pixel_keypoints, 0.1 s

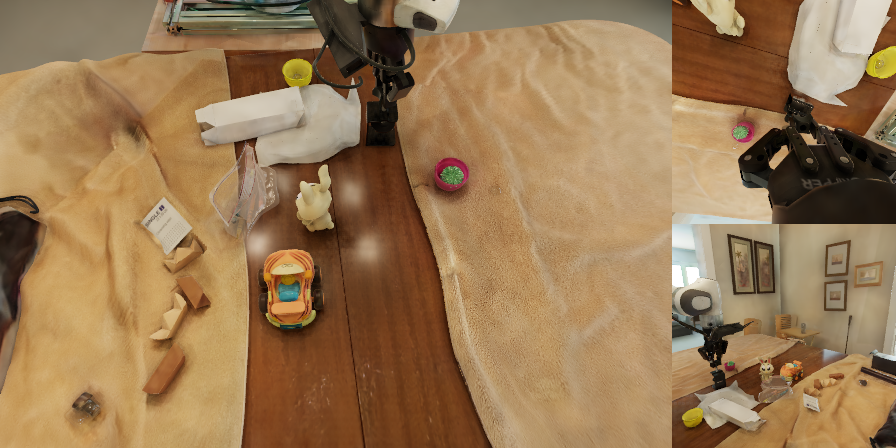R 83 -218 751, 6 44 89, -36 -83 43, 31. Camera 685, -1 -45 -89

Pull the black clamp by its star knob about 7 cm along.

R551224509547316517548302499
